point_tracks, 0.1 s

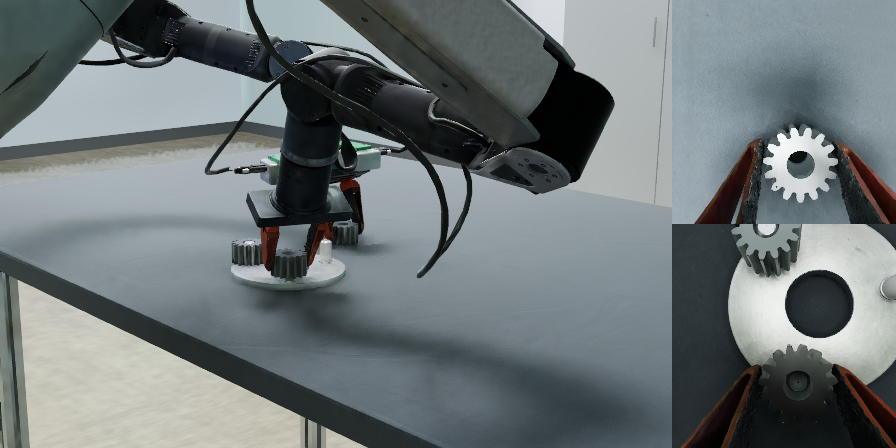R -52 40 1203, -16 79 59, 93 -8 36, 42. L 9 7 1409, 27 96 -10, -75 15 -64, 42. Camera 353, 0 -97 -23
0: (305.1, 172.9, 1.132)
1: (264.5, 261.8, 1.192)
2: (315.9, 256.8, 1.214)
10: (318.4, 143.8, 1.421)
11: (324.9, 232.7, 1.389)
12: (359.7, 225.7, 1.429)

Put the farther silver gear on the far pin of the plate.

0: (305.2, 180.0, 1.132)
1: (281.9, 266.9, 1.199)
2: (298.6, 265.4, 1.206)
10: (318.3, 119.4, 1.414)
11: (337.5, 205.8, 1.395)
12: (348.7, 203.7, 1.408)
